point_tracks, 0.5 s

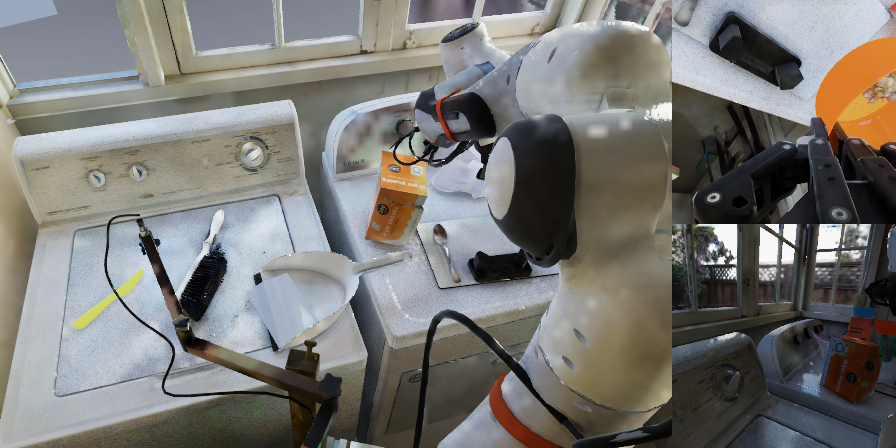R 353 -80 961, 44 68 58, 63 -70 34, 4. Camera 869, 2 -68 -73
0: (493.3, 139.2, 0.891)
1: (504.6, 189.0, 0.957)
2: (510.4, 181.3, 0.965)

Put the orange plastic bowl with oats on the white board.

0: (494.7, 162.6, 0.964)
1: (504.9, 207.1, 1.031)
2: (509.5, 201.0, 1.038)
